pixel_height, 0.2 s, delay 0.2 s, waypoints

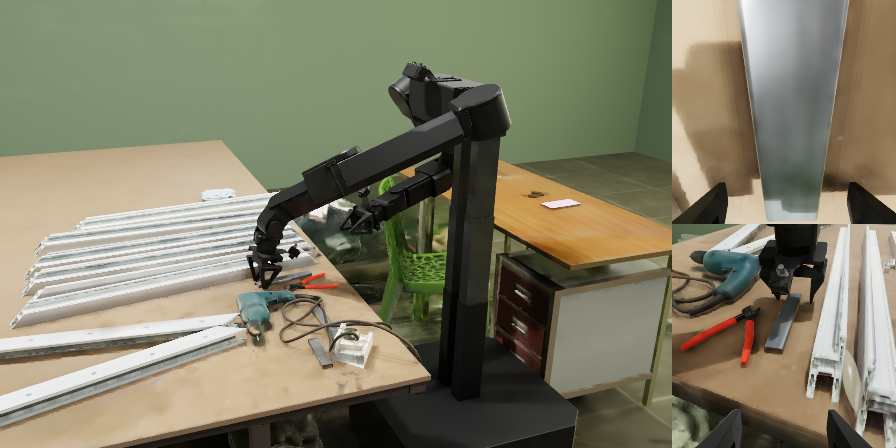R 36 726 1939, -72 21 -66, -68 1 73, 44. L -213 807 1734, -18 98 -10, 50 0 -87, 60. Camera 820, 0 34 94, 100 0 0

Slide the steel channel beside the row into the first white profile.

R348229094500500501499 L261282012500501500441
